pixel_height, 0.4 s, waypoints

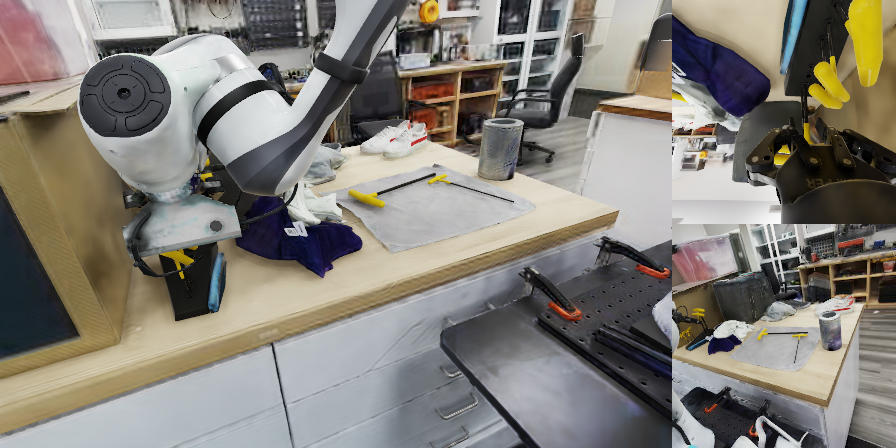R -277 240 544, -30 61 73, -93 -1 -37, 43. Camera 374, -3 47 88, 100 6 0

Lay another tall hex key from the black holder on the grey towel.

R181211118500496500500
